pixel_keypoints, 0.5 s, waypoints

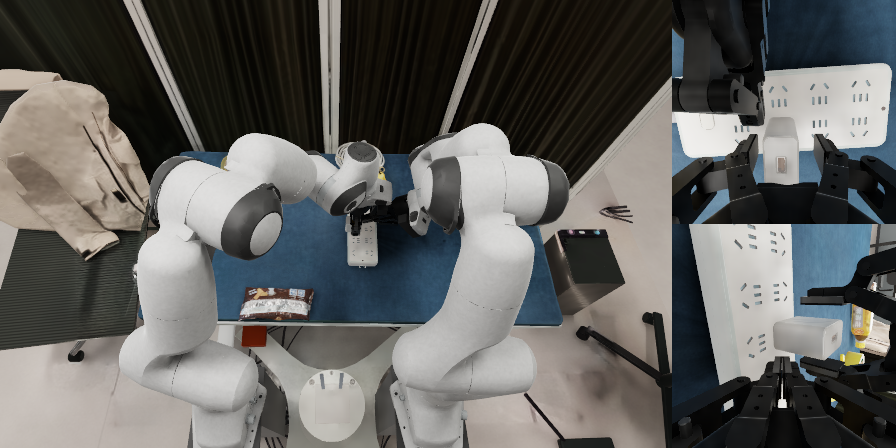R 95 -17 1243, -81 23 54, -58 -46 -67, 1. L 59 -1 1214, 0 50 87, -7 86 -50, 50. Camera 1118, 1 -50 -87

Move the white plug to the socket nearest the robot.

R566475500533491498530488503 L522465500520513500520483500
